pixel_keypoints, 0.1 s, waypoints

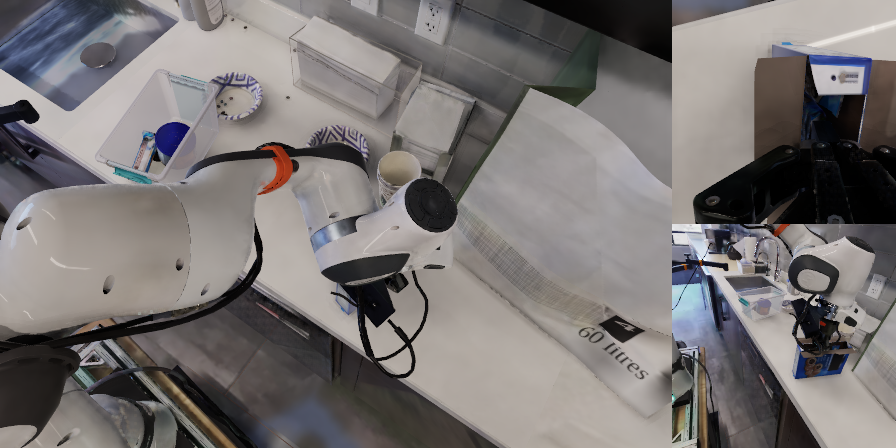R 60 84 876, -15 31 94, -64 -75 15, 2. Camera 949, 1 -45 -89

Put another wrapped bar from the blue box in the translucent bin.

R545536501535572499529561499
